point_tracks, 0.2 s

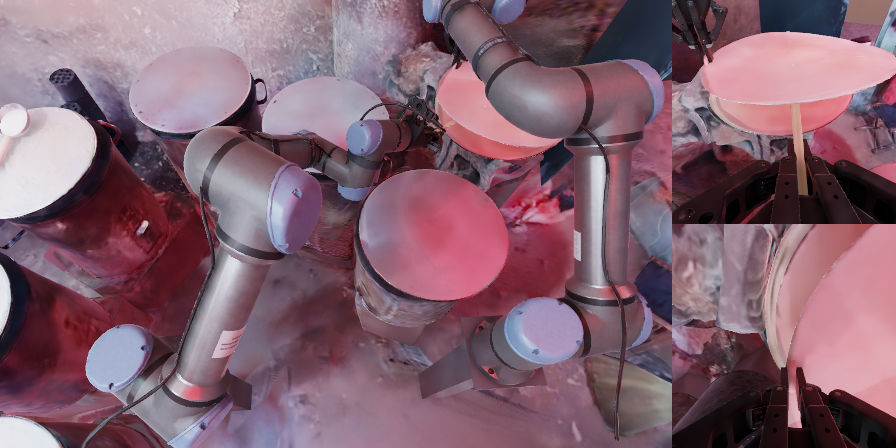R 366 -485 1190, 0 47 88, 70 63 -34, 9. L 274 -243 1059, 72 -19 67, 56 73 -39, 7. Camera 1715, 0 -47 -88
0: (468.9, 26.8, 1.084)
1: (453.4, 60.8, 1.194)
2: (461.1, 65.4, 1.185)
10: (411.7, 135.2, 0.978)
11: (441.3, 136.8, 1.054)
12: (434.7, 130.4, 1.064)

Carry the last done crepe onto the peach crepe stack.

0: (472.6, 25.2, 1.117)
1: (458.3, 59.1, 1.226)
2: (463.6, 62.2, 1.219)
10: (419.3, 131.1, 1.012)
11: (446.3, 132.0, 1.089)
12: (441.4, 127.3, 1.097)
